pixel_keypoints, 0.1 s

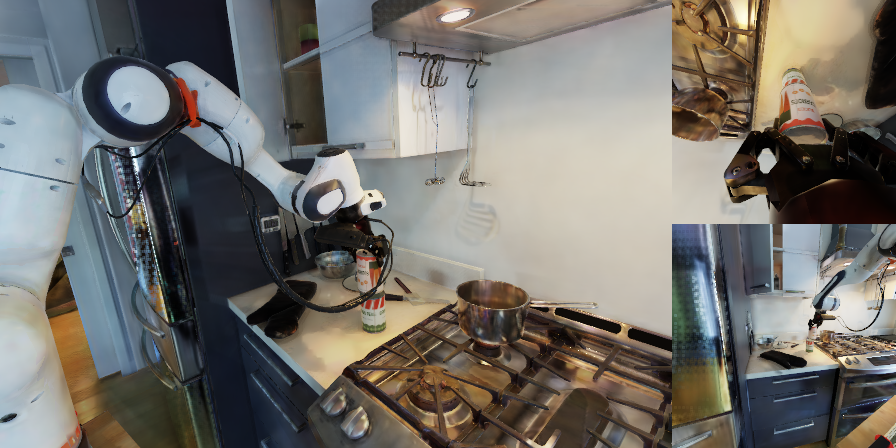R 94 108 927, 31 79 52, -79 -9 60, 75. Camera 552, -8 -97 -24

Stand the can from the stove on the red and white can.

R521511517541561531526557504
